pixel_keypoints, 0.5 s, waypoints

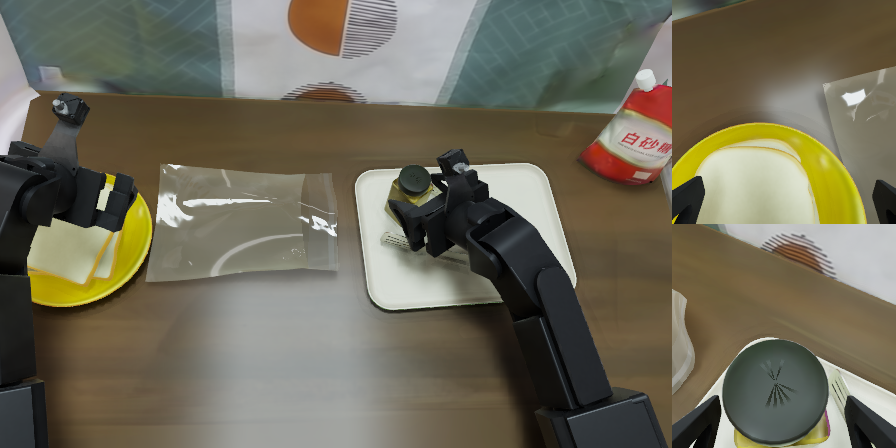R 112 -43 793, -54 -43 73, 81 -49 31, 74. L -308 -52 723, 10 -13 99, 95 30 -5, 99. Camera 760, 8 -42 -90

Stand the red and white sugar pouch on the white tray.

R667536432571491440637442442 L203450500306461500215417500
